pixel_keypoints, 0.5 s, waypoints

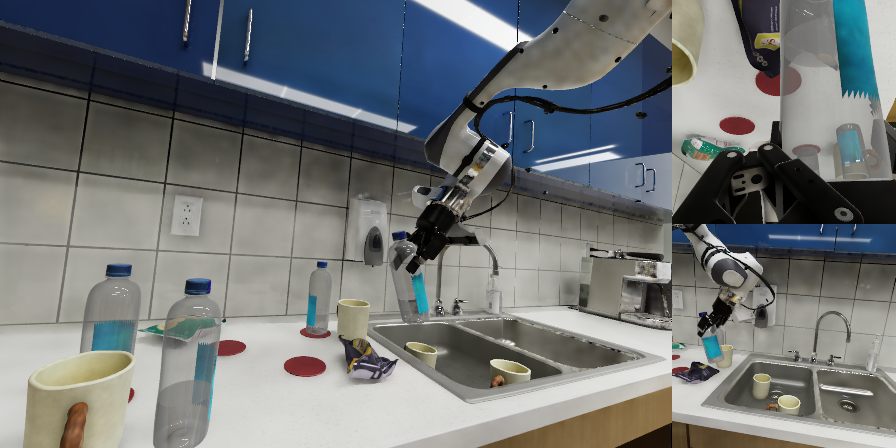R 148 99 610, -63 74 -23, 29 -5 -95, 67. Camera 271, 8 -99 6

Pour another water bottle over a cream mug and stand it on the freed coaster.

R607530689582582669591585745
